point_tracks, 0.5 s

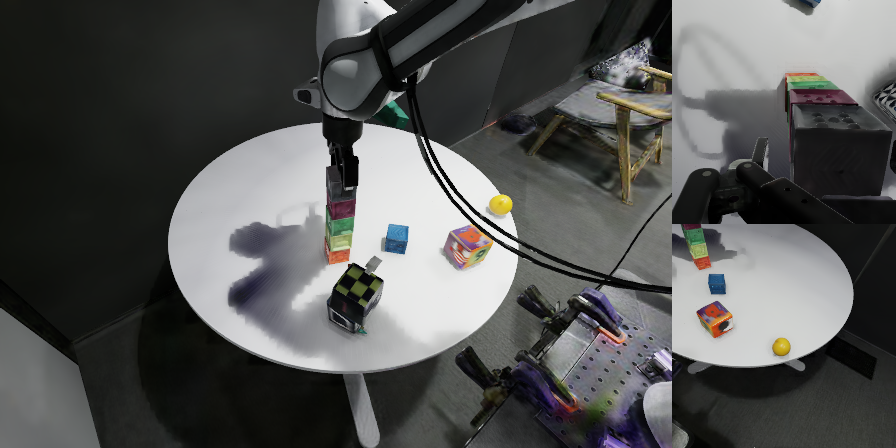R 11 -86 715, -1 70 71, 23 69 -68, 88. Camera 687, 1 -71 -71
0: (342.4, 131.9, 0.630)
1: (335.0, 168.1, 0.752)
2: (347.6, 199.7, 0.678)

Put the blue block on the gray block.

0: (345.4, 114.4, 0.606)
1: (337.3, 154.7, 0.728)
2: (350.3, 186.0, 0.655)
